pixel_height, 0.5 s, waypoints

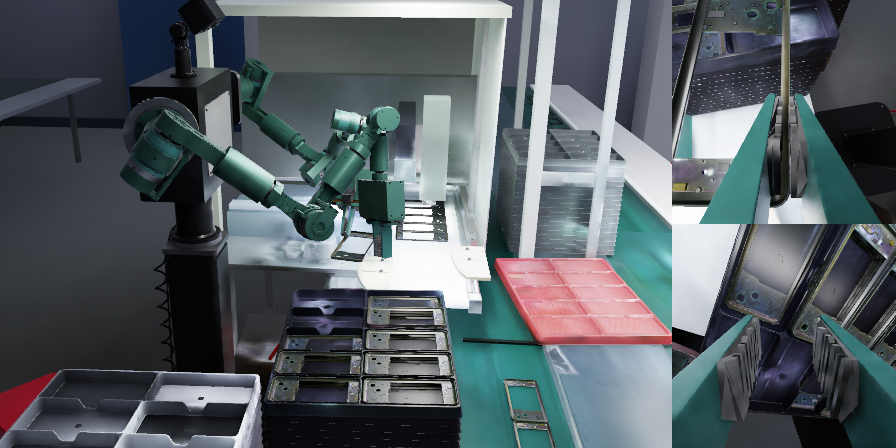R 108 623 1526, 5 97 -24, 39 -24 -89, 30. L 25 641 1708, -17 77 -61, -96 1 28, 5. Camera 961, 0 34 94, 100 0 0

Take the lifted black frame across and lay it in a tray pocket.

R389240349504465498499 L345231320499501500495
